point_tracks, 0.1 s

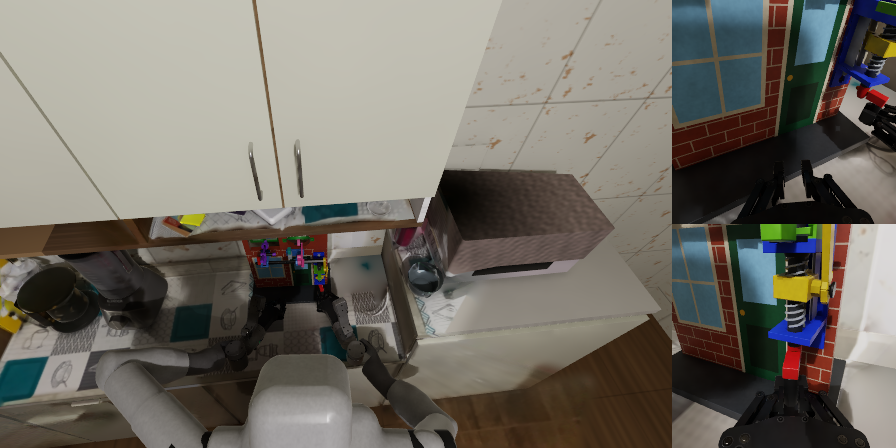R -55 250 1282, -47 -69 55, 88 -35 31, 12. L -199 280 1255, 41 -49 77, 91 21 -36, 18. Camera 1231, 2 -63 -77
0: (336.3, 318.9, 1.216)
1: (317.2, 293.3, 1.276)
2: (325.1, 289.8, 1.287)
10: (261.9, 325.0, 1.163)
11: (285.6, 302.9, 1.248)
12: (276.6, 299.8, 1.262)

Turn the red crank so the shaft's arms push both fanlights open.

0: (332.5, 319.2, 1.213)
1: (314.3, 293.2, 1.274)
2: (319.1, 290.9, 1.281)
10: (261.9, 325.0, 1.163)
11: (285.5, 302.8, 1.249)
12: (276.6, 299.8, 1.262)
